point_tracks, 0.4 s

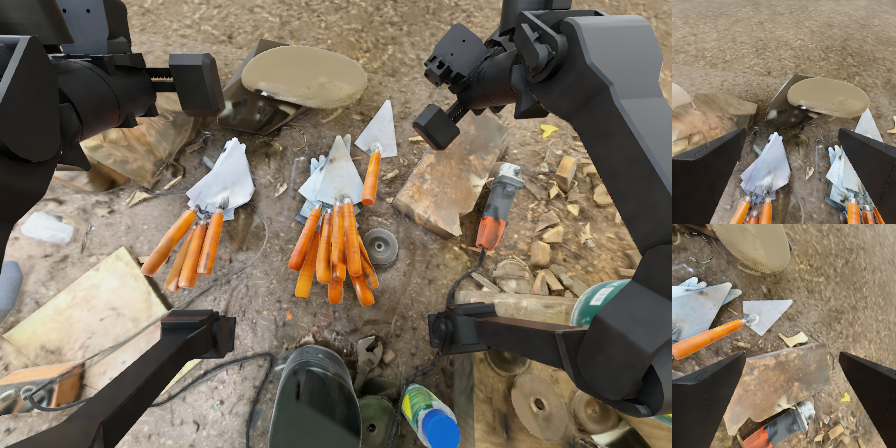R 194 -219 460, -8 -31 95, 66 -72 -19, 86. L -227 -194 356, -3 -58 81, 100 -1 3, 86. Camera 695, 4 -27 -96
0: (493.5, 83.8, 0.347)
1: (426.9, 121.0, 0.470)
2: (472.8, 70.5, 0.450)
10: (103.4, 94.7, 0.259)
11: (205.2, 78.0, 0.358)
12: (124.2, 77.5, 0.355)

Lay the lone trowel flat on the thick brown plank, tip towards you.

0: (463.7, 81.6, 0.387)
1: (420.5, 132.1, 0.513)
2: (437.2, 74.2, 0.497)
